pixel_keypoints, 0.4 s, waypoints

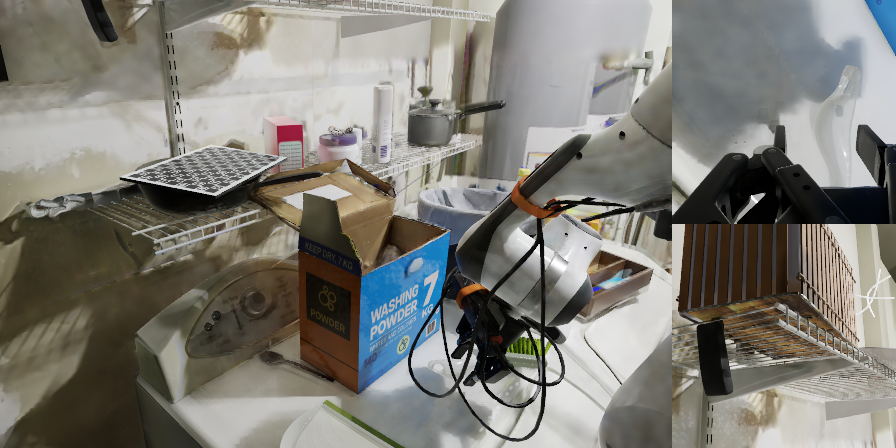R 237 269 865, -37 78 51, -18 -60 78, 56. Camera 585, 0 -94 -34

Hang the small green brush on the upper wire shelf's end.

R656651521630734529618697510
